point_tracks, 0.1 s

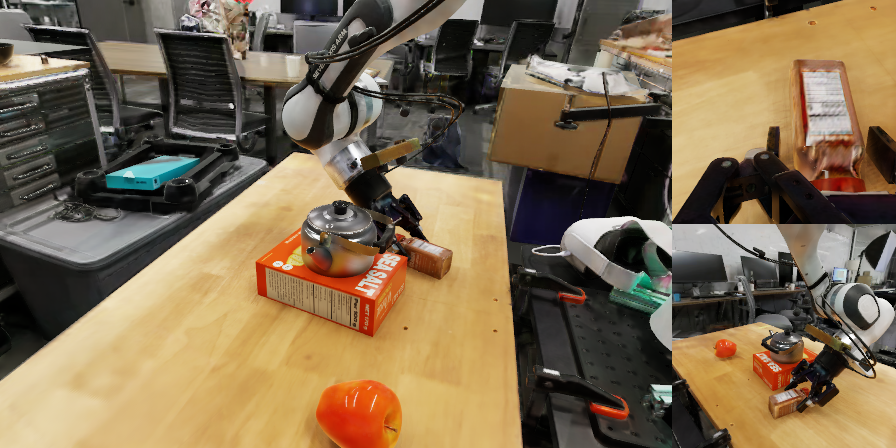R 139 49 782, 59 80 -12, -61 34 -71, 62. Camera 423, 4 -89 -46
0: (374.1, 197.9, 0.795)
1: (425.1, 243.0, 0.811)
2: (402.8, 260.9, 0.752)

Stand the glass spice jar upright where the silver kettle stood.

0: (373.6, 199.6, 0.796)
1: (424.3, 244.7, 0.813)
2: (401.9, 262.9, 0.754)
